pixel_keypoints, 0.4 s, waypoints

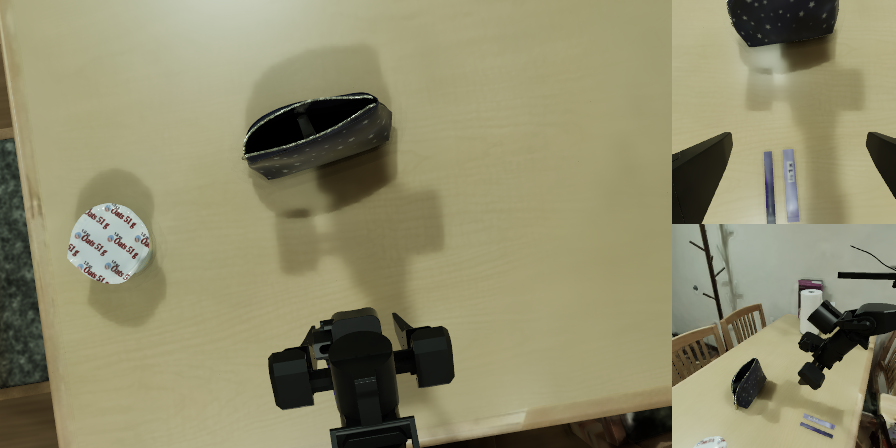R 21 116 1010, -8 -48 87, 99 -16 0, 86. Camera 1213, -1 -8 -100

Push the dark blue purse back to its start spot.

R532774490471679492570657492
